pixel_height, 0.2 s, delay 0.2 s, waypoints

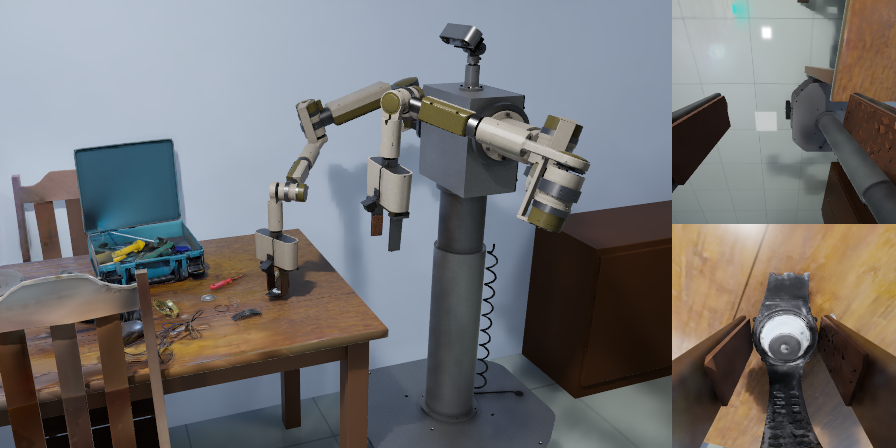R -170 840 1750, 0 100 1, -74 0 67, 47. L 109 531 1365, -3 100 1, -35 -2 94, 84. Camera 872, 0 34 94, 100 0 0

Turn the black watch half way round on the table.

R277287035500541500495 L385237342
